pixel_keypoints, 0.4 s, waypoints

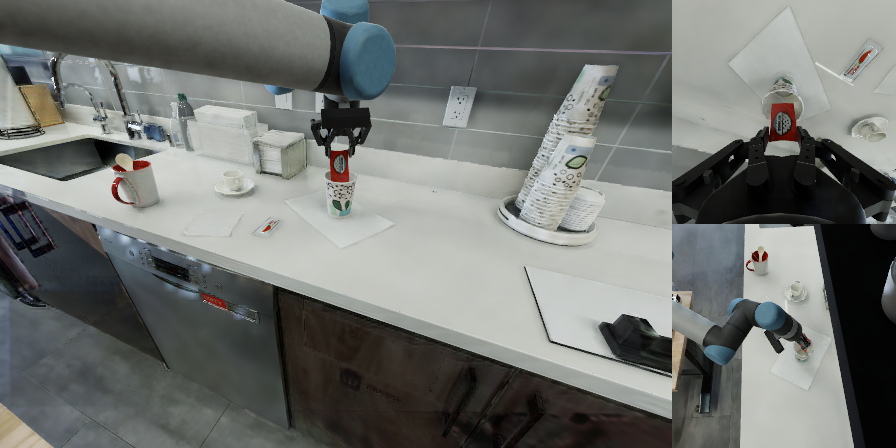R 9 -180 663, -2 52 85, -100 5 -6, 43. Camera 385, 3 -85 -53

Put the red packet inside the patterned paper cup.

R508352529509410524500411528
